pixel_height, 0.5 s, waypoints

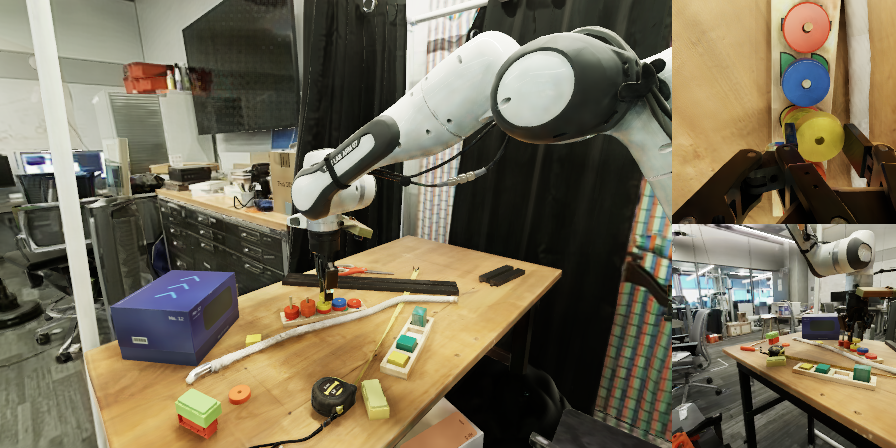R -34 368 746, 1 100 1, 28 1 -96, 35. Camera 432, -1 25 97, 100 3 0

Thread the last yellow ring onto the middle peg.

R326293063499499502465
